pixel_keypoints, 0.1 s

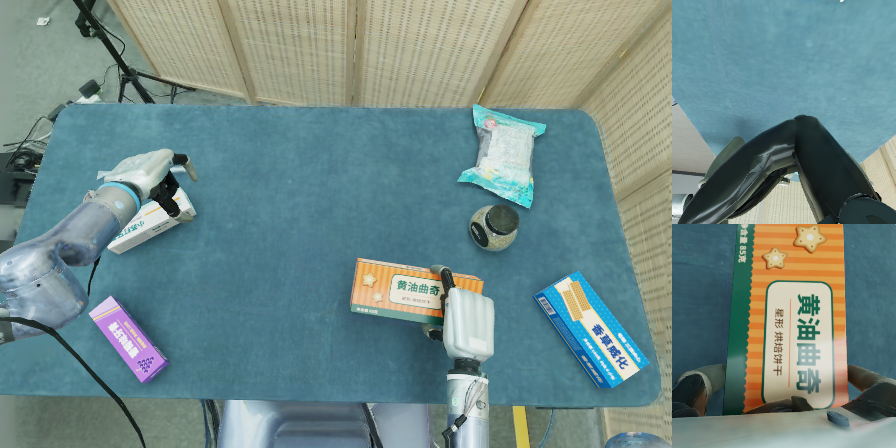R 163 132 695, -44 -12 89, 13 -99 -7, 88, tips -11 80 128, -25 157 134, -25 77 86, -40 78 73, -56 70 69. L -254 -48 685, 51 35 79, -4 -90 43, 71, tips 10 79 127, 26 140 143, 32 71 98, 44 75 81, 57 70 67. Camera 850, 0 -35 -94

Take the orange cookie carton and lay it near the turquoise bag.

R680665516621655510632605527t500500500i500500500 L281411505348418506341493512t500500500i500500500
